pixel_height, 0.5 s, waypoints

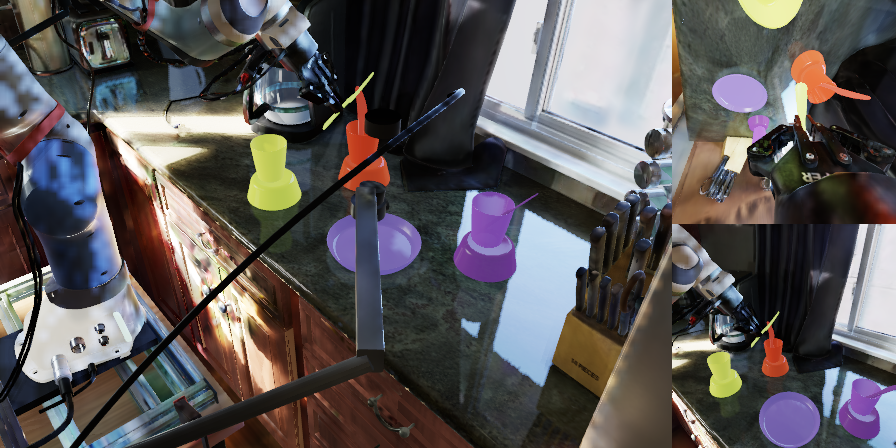R 3 518 1081, 57 82 1, 26 -19 95, 16. Camera 746, 0 60 80, 100 0 0

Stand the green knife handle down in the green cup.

R278101229474488472484
